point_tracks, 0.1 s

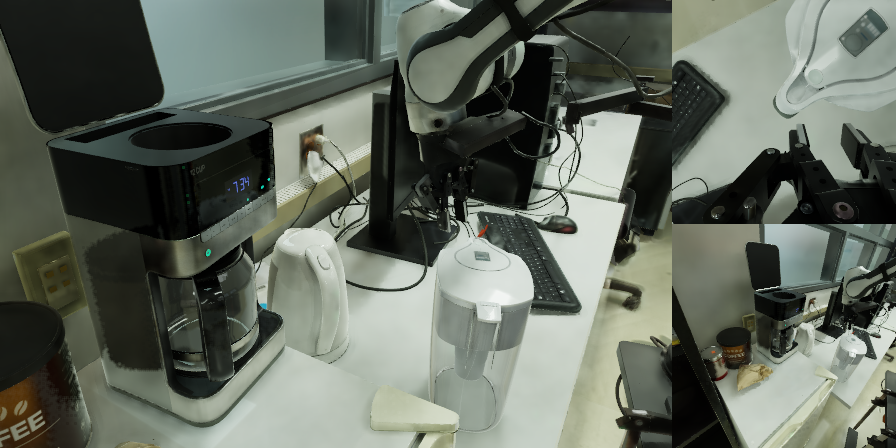R 197 -7 860, 22 89 39, -79 40 -47, 36. Camera 654, 0 -90 -44
0: (442.5, 152.5, 0.813)
1: (463.6, 213.2, 0.873)
2: (441.1, 226.4, 0.847)

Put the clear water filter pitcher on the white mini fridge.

0: (426.1, 154.7, 0.819)
1: (453.3, 209.3, 0.885)
2: (437.3, 226.7, 0.852)
